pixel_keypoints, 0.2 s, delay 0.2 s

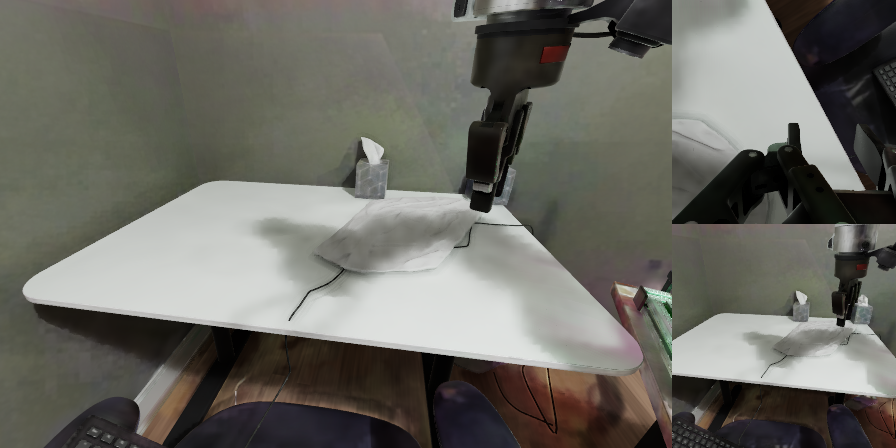R 175 -34 339, 6 86 50, -63 43 -65, 45. Camera 390, 1 -90 -43

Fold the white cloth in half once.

R615316694610447646593471671
